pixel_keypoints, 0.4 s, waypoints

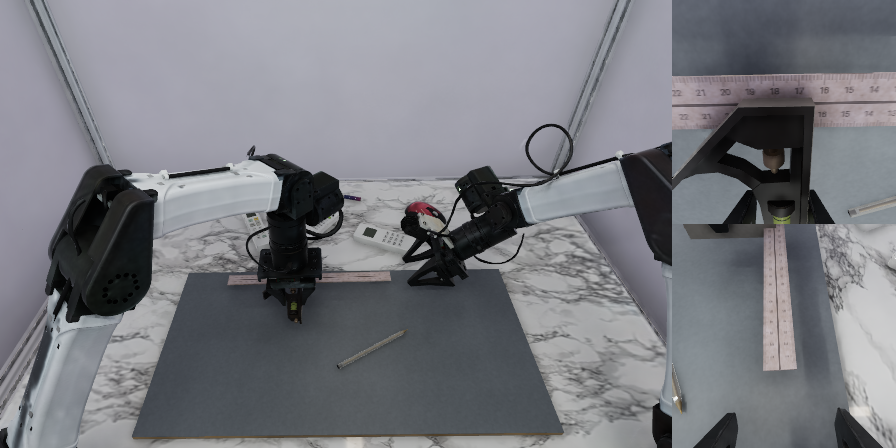R 143 85 798, -78 48 39, 1 -62 78, 59. L -74 130 746, 0 78 62, 100 -3 3, 28. Camera 656, -1 -76 -65

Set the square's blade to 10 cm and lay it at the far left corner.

R630519499575584499568542492 L451526486463601492451602493
